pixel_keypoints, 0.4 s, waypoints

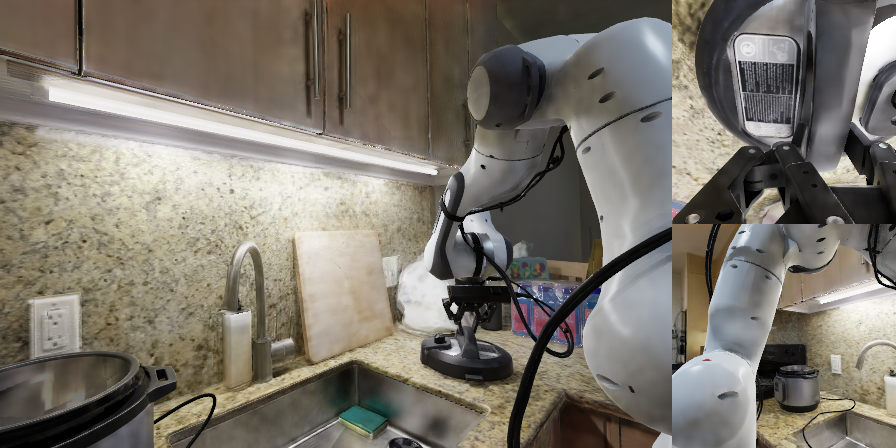R 360 287 899, 9 94 33, -98 2 22, 28. Camera 375, -2 -100 2

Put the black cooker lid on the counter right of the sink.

R631600505633656508625656501
